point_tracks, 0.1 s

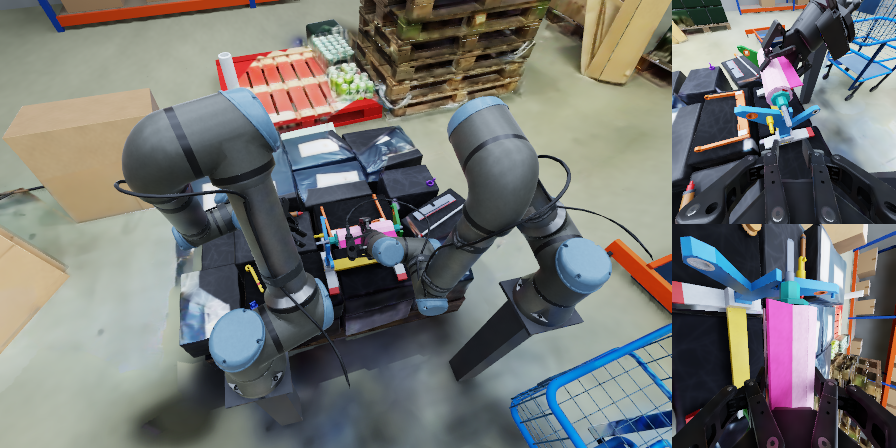R 95 38 1184, -17 -13 98, -16 -97 -16, 69. L -117 54 1145, 70 46 55, -3 79 -62, 40. Camera 1146, -1 -61 -79
0: (371.8, 240.7, 1.067)
1: (364.2, 246.5, 1.191)
2: (360.6, 222.4, 1.176)
10: (274.6, 223.8, 1.079)
11: (301.5, 246.8, 1.127)
12: (303.1, 232.8, 1.164)

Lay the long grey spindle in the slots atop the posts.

0: (371.5, 241.7, 1.071)
1: (364.0, 247.4, 1.195)
2: (360.3, 223.4, 1.181)
10: (274.6, 223.7, 1.079)
11: (301.5, 246.8, 1.127)
12: (303.1, 232.7, 1.164)
